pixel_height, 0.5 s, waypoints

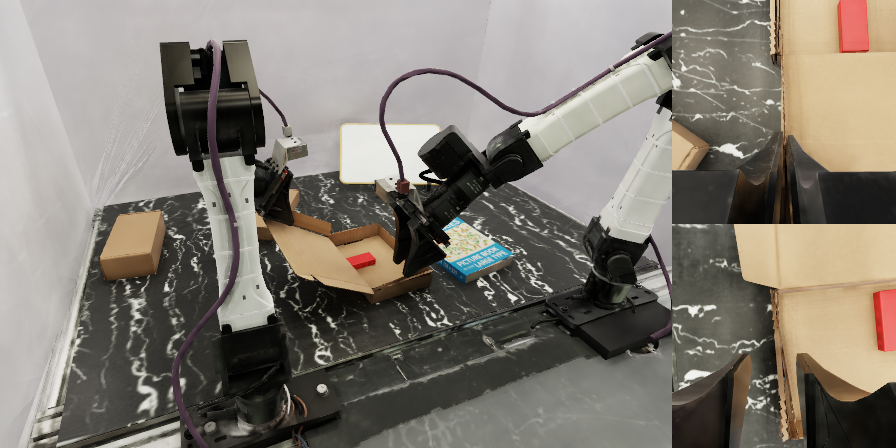R 116 424 590, -72 66 -20, -32 -6 95, 35. L -93 400 712, 73 59 33, 42 -1 -91, 1. Camera 506, 0 51 86, 100 0 0

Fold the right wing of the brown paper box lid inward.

R398254113499534529501 L303200136478500551499
